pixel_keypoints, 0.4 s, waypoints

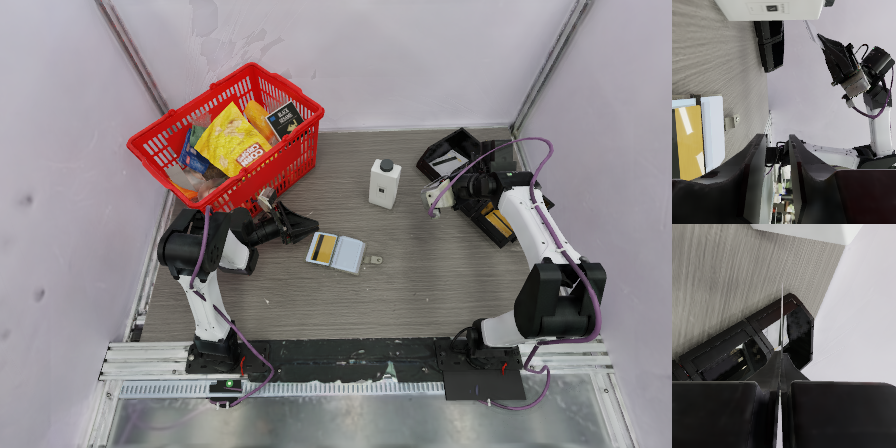R 286 -109 937, -45 -8 89, -35 -90 -26, 0. L -62 1 979, 89 -37 25, 3 -50 -87, 20. Camera 952, -3 -50 -86

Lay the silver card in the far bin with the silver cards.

R644354599621377597619370602 L435526500477494496477507503
